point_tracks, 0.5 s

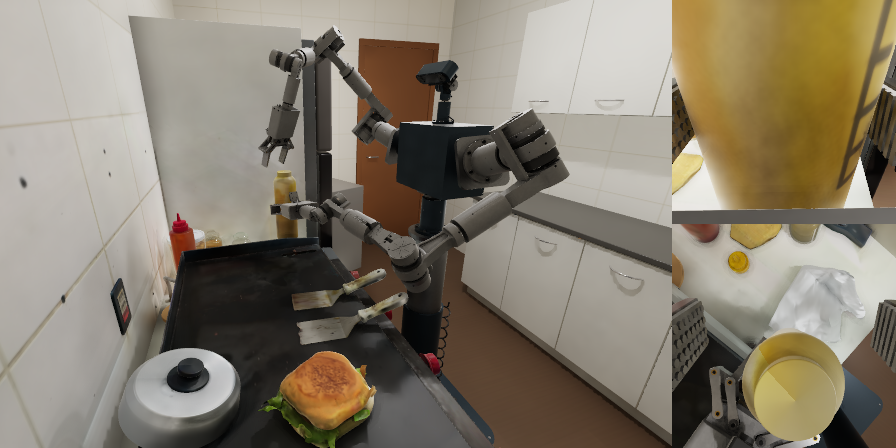R -220 -211 1142, -32 81 49, 51 -29 81, 78. L -181 -66 1178, -42 -14 89, 90 -15 40, 72. Camera 657, 0 -94 -34
0: (281.2, 131.0, 1.083)
1: (263.5, 165.6, 1.103)
2: (282.2, 161.7, 1.182)
10: (296.5, 208.9, 1.071)
11: (298.0, 204.0, 1.197)
12: (273.5, 207.3, 1.160)

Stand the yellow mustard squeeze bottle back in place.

0: (284.8, 131.7, 1.079)
1: (266.6, 166.5, 1.097)
2: (285.8, 162.5, 1.178)
10: (296.3, 207.9, 1.069)
11: (296.6, 203.0, 1.193)
12: (274.6, 206.0, 1.160)
